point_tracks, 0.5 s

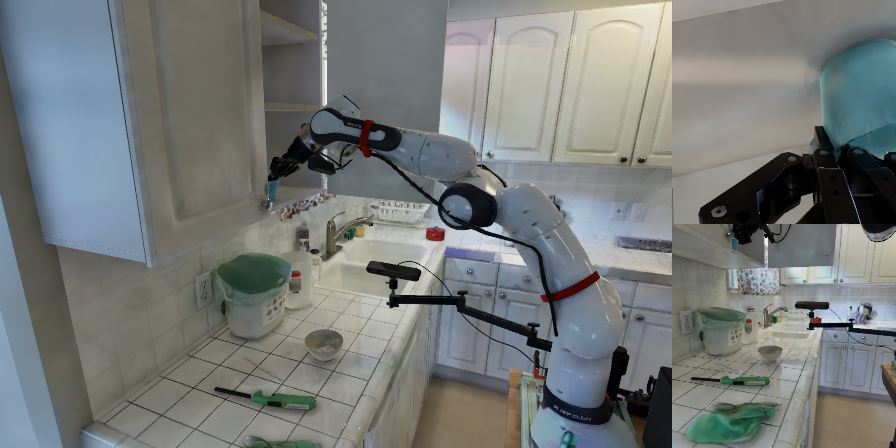R -206 -141 1194, -72 60 34, -42 2 -91, 7. Camera 736, 0 -96 -27
0: (296.9, 154.2, 1.153)
1: (273.3, 179.8, 1.206)
2: (268.5, 179.0, 1.182)

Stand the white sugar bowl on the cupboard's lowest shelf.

0: (297.0, 154.2, 1.154)
1: (275.1, 180.2, 1.215)
2: (266.7, 178.8, 1.173)
